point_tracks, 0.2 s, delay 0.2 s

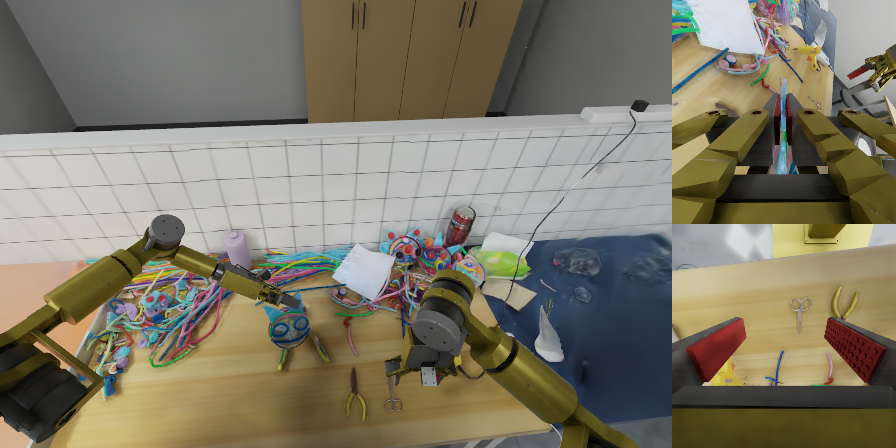R 181 355 727, 0 74 67, -100 0 -1, 81. L -112 205 836, 80 45 41, 40 12 -91, 5. Base. Camera 883, 1 -74 -67
0: (425.4, 355.8, 0.647)
1: (437.8, 380.2, 0.728)
2: (393.2, 380.5, 0.727)
10: (251.7, 285.3, 0.788)
11: (294.5, 303.9, 0.825)
12: (291.9, 300.6, 0.848)
base: (0.000, 0.000, 0.000)

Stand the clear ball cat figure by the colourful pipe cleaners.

0: (425.4, 355.7, 0.647)
1: (438.0, 380.1, 0.727)
2: (392.8, 380.4, 0.727)
10: (252.2, 285.4, 0.786)
11: (294.8, 303.6, 0.826)
12: (292.7, 301.0, 0.844)
